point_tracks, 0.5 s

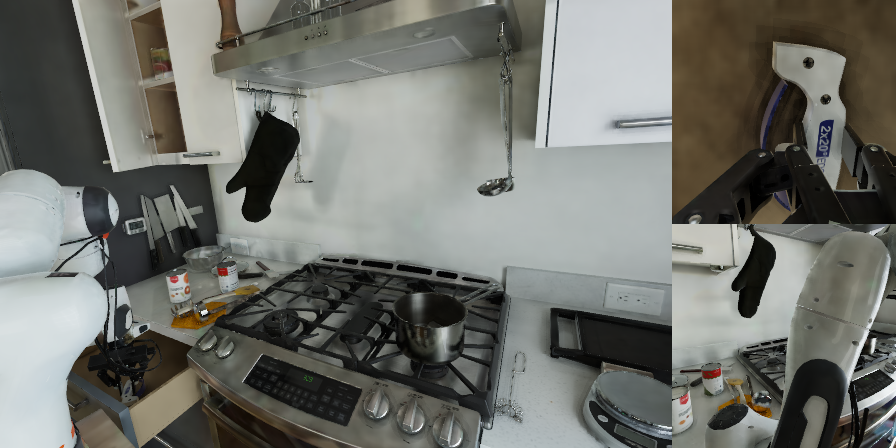R -658 524 1037, 2 98 21, -92 11 -38, 30. Camera 546, -7 -97 -24
0: (121.8, 355.7, 1.012)
1: (137.1, 387.3, 1.047)
2: (118.6, 392.0, 1.028)

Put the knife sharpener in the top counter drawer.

0: (123.6, 357.4, 1.020)
1: (133.3, 389.8, 1.050)
2: (126.0, 391.8, 1.042)
